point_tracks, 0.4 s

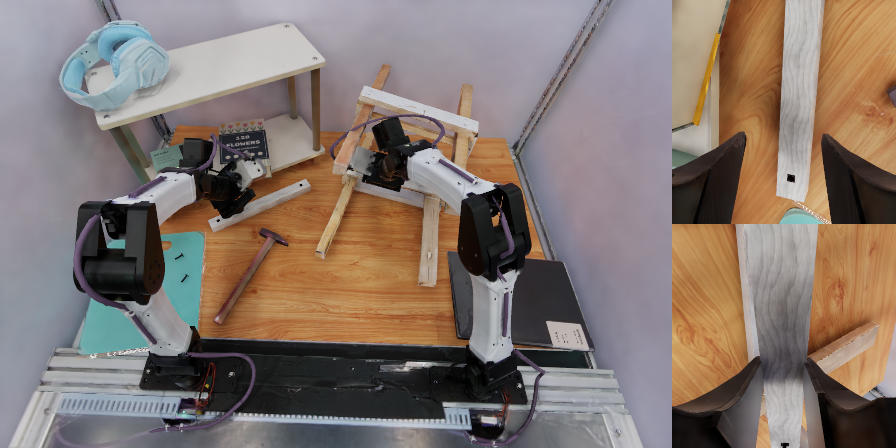R 149 -123 989, -12 0 99, 24 -97 3, 30. L -261 -62 959, 36 0 93, 52 83 -21, 51. Camera 846, 3 -57 -82
0: (405.0, 171.8, 0.869)
1: (389.2, 187.3, 0.988)
2: (393.6, 169.3, 0.989)
10: (203.9, 197.0, 0.847)
11: (242.3, 211.6, 0.951)
12: (229.5, 189.3, 0.966)

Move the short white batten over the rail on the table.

0: (403.9, 178.0, 0.899)
1: (391.2, 189.1, 1.017)
2: (392.9, 182.2, 1.019)
10: (203.9, 197.0, 0.847)
11: (242.4, 211.7, 0.951)
12: (229.5, 189.3, 0.966)
